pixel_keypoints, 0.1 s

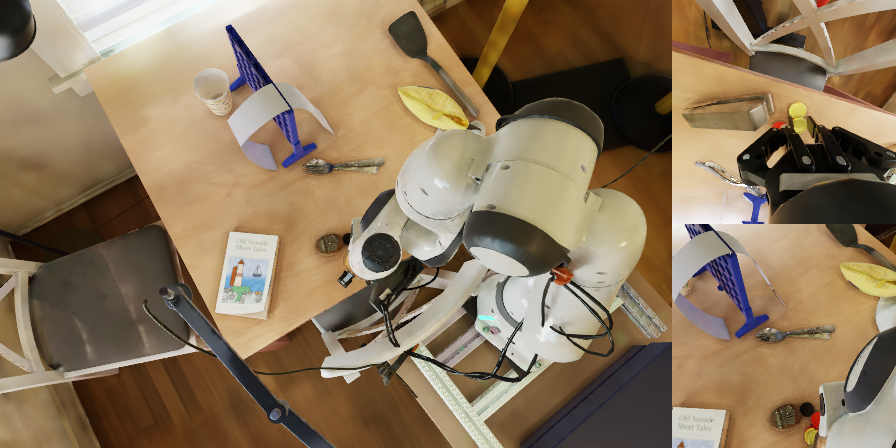R 51 99 1218, -8 14 99, -68 71 -16, 30. Camera 1236, -1 -23 -97

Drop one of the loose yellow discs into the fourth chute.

R527542467523548467517557471
